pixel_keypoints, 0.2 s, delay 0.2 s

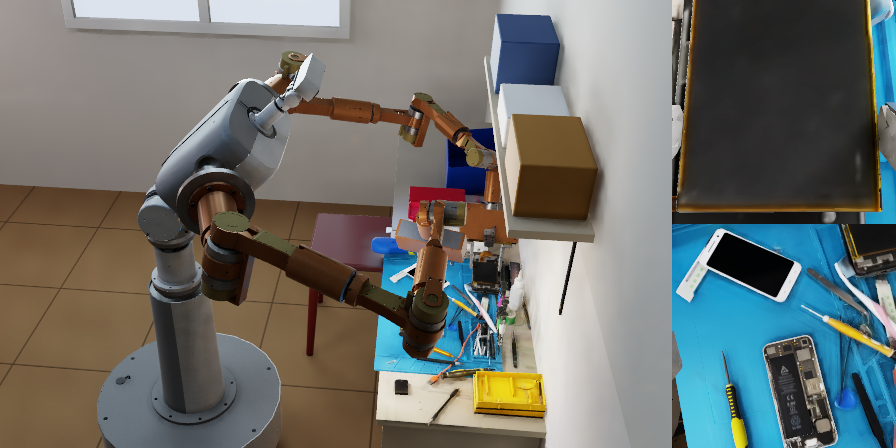R 242 81 1903, 20 38 90, 93 21 -29, 78. L 403 110 2105, -9 100 4, -99 -9 12, 66. Base. Camera 1325, 0 -83 -56

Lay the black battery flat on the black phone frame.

R594523500587546497610553503 L653495500630559500667563500 B500500500
